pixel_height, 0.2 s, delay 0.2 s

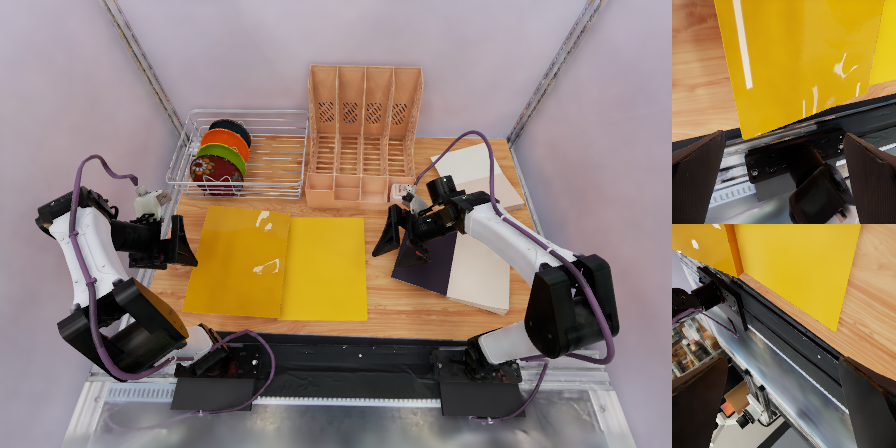R 116 708 331, -74 67 1, 67 74 -4, 84. L -367 669 302, 35 89 30, 94 -34 -7, 84. Camera 855, -1 86 51, 100 1 0

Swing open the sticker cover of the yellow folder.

R388256146500500500501 L178262185500500500499
